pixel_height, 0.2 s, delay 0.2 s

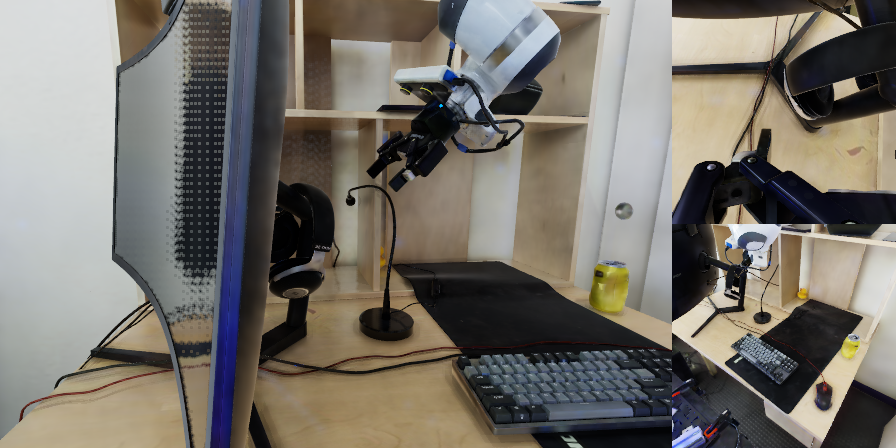R 78 20 569, -70 71 -8, -32 -21 92, 88. Camera 343, 0 17 99, 100 0 0

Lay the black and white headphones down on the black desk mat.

R365200290490486510494
